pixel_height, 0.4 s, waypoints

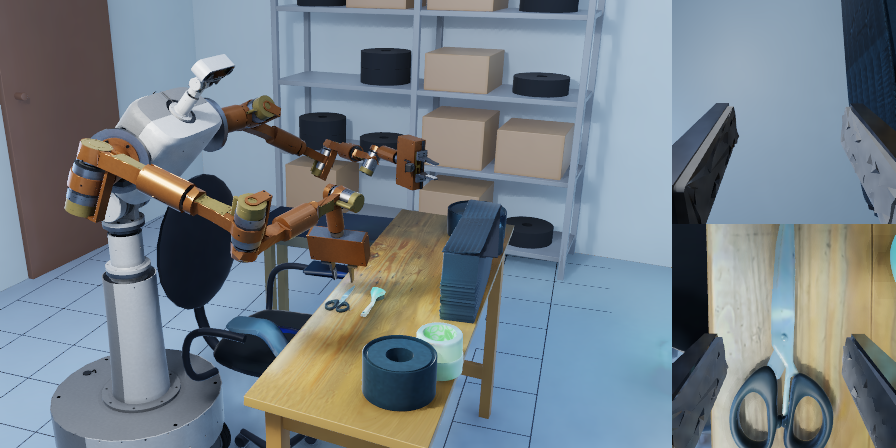R 20 800 1780, 12 94 32, 94 0 -34, 40. L 292 584 2064, 56 2 -83, -1 100 1, 36. Camera 875, 0 34 94, 100 0 0

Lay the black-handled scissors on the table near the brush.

R343264116500500500505 L434171291500500500499
